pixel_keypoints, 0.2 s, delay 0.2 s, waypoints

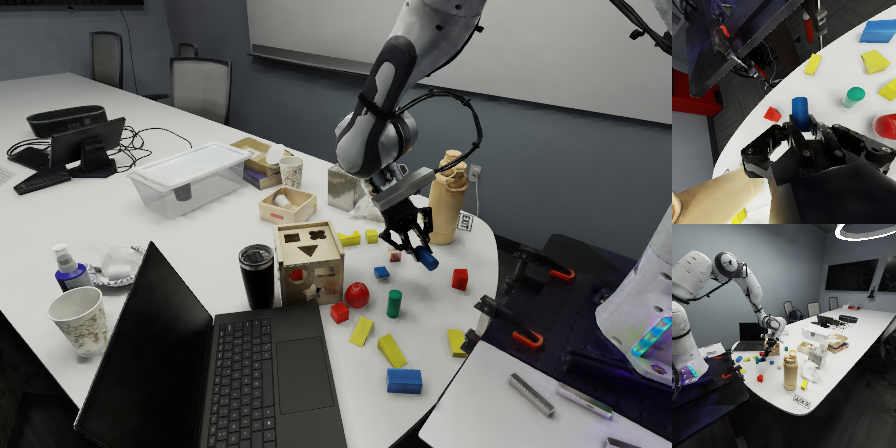R 196 67 840, 50 86 12, -85 51 -11, 29. Camera 609, 2 -84 -54

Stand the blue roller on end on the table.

R565473509597536491589542510
